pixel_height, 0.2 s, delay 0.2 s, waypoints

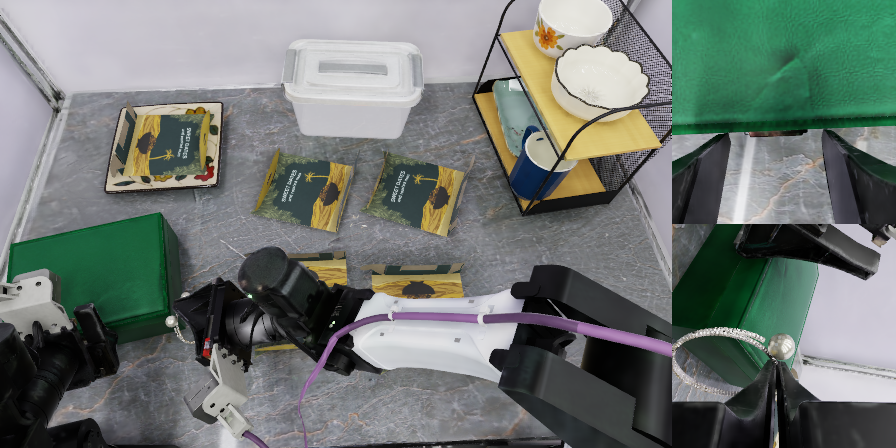R -205 568 188, -94 33 -8, -34 -93 15, 3. L -353 630 166, -19 62 77, 97 0 24, 58. Camera 707, 0 87 49, 100 1 0

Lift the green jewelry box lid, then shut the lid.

R180309146501500501497 L086341077500500501499
